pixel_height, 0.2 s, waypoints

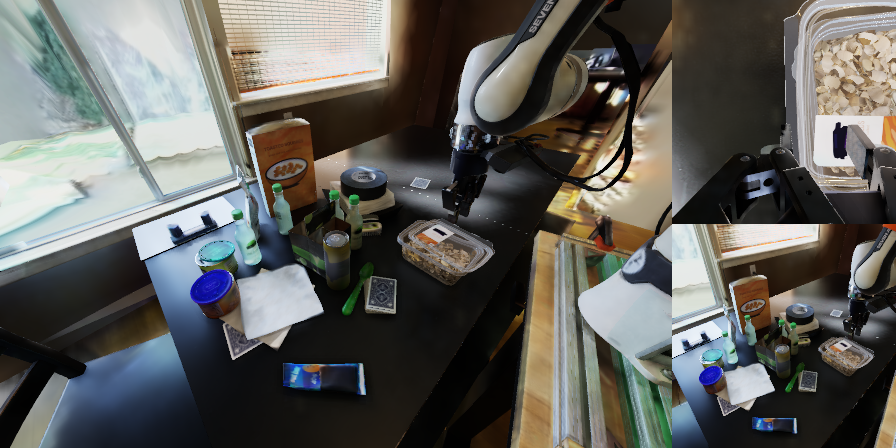R 292 341 476, 6 99 -9, -82 0 -57, 45. Camera 467, -2 60 80, 100 4 0

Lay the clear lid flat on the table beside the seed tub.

R461217119500500500501
